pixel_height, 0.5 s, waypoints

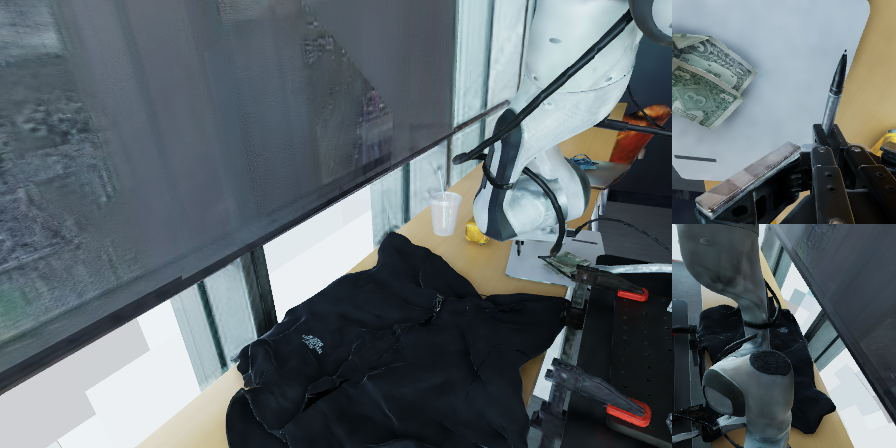R 405 447 807, 24 86 45, -91 3 42, 7. Camera 511, -4 41 91, 100 9 0

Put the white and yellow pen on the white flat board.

R535241047501529503493
